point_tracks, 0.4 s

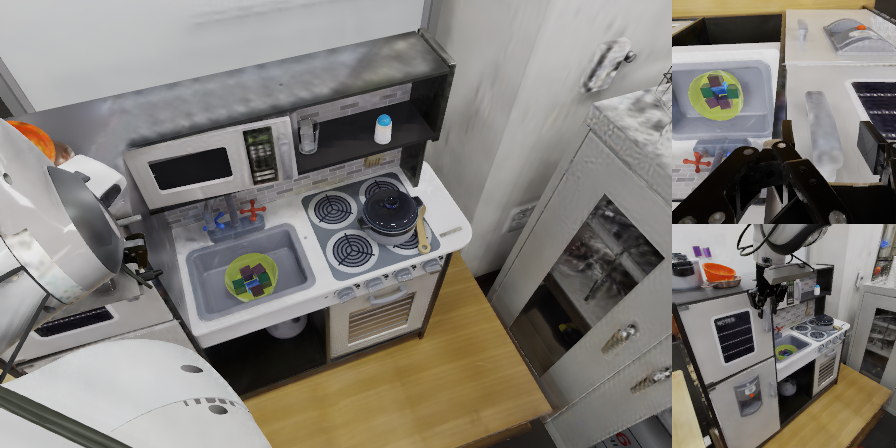R -321 78 675, -6 42 90, -95 25 -18, 50. Camera 867, -1 -61 -79
0: (79.0, 246.4, 0.567)
1: (140.4, 271.4, 0.681)
2: (90.1, 284.4, 0.669)

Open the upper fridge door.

0: (78.6, 245.8, 0.566)
1: (126.0, 274.6, 0.677)
2: (104.2, 280.2, 0.671)
